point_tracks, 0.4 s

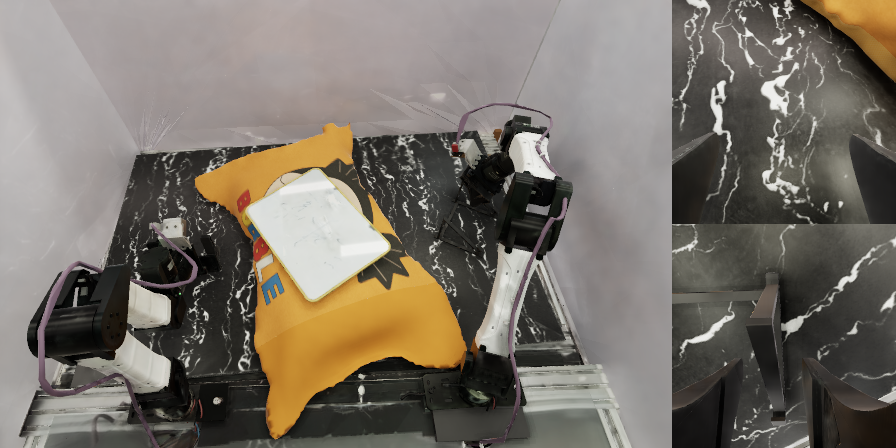R 377 -77 1051, -37 31 88, 54 -70 47, 42. L -347 65 978, 0 -60 80, 99 -9 -7, 89. Camera 882, -3 -57 -82
0: (509.0, 177.0, 0.946)
1: (471.1, 203.1, 1.036)
2: (479.4, 187.9, 1.065)
10: (182.8, 284.0, 0.881)
11: (219.1, 247.8, 0.974)
12: (177.0, 251.5, 0.981)

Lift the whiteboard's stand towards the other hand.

0: (509.6, 175.8, 0.943)
1: (472.0, 201.2, 1.036)
2: (479.8, 186.9, 1.062)
10: (182.8, 284.0, 0.881)
11: (218.4, 247.7, 0.974)
12: (177.7, 251.3, 0.981)
